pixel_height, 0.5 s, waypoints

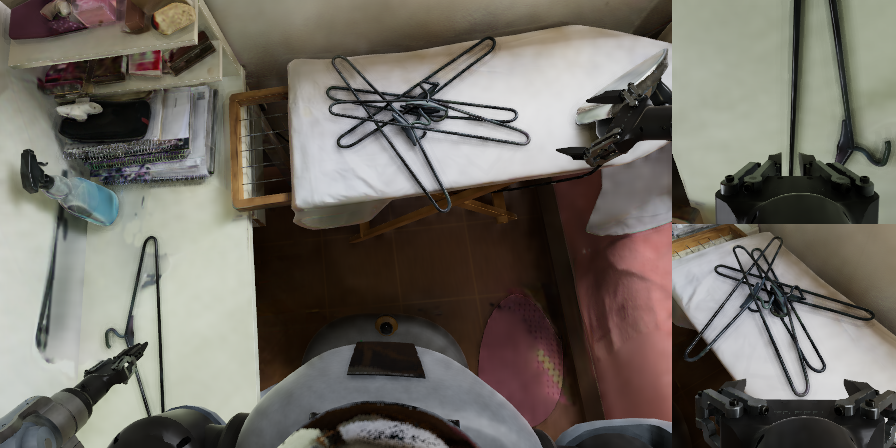R 336 708 339, -50 78 39, 56 -6 83, 103. L -520 875 -45, 11 85 51, -97 21 -14, 19. Camera 869, -11 97 24, 99 11 0

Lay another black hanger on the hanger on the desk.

R463120079492456484500 L141346000500500500501
